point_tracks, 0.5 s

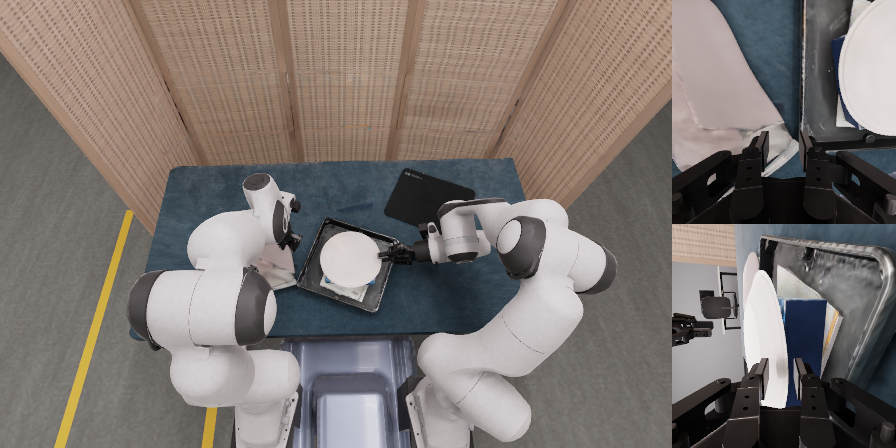R 163 112 1284, -92 17 34, 38 48 79, 24. L -155 72 1220, 13 54 83, 93 23 -29, 29. Camera 1239, -1 -51 -86
0: (420.0, 252.0, 1.243)
1: (382.5, 254.5, 1.267)
2: (386.2, 259.9, 1.302)
10: (277.9, 226.3, 1.120)
11: (294.3, 248.4, 1.212)
12: (280.6, 244.6, 1.227)

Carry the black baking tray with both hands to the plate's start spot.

0: (433.6, 244.7, 1.201)
1: (395.0, 249.1, 1.239)
2: (401.0, 255.2, 1.274)
10: (283.6, 230.7, 1.134)
11: (299.4, 252.3, 1.226)
12: (285.8, 248.5, 1.241)
